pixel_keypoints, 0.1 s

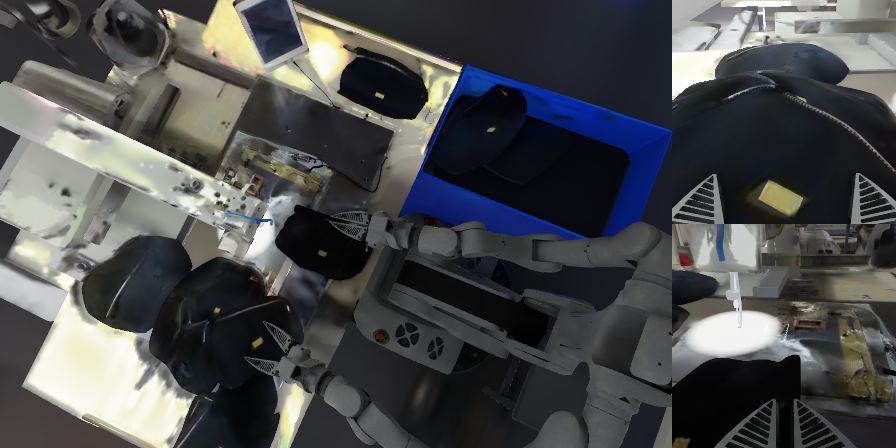R -1 -10 1396, -87 -18 47, 28 -95 16, 9. L -219 331 1349, -79 -31 53, 45 -88 14, 97. Camera 1462, 0 -15 -99

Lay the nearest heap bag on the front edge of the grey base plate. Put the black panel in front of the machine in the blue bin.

R539506492499499492502489491 L454704492429656489415693493
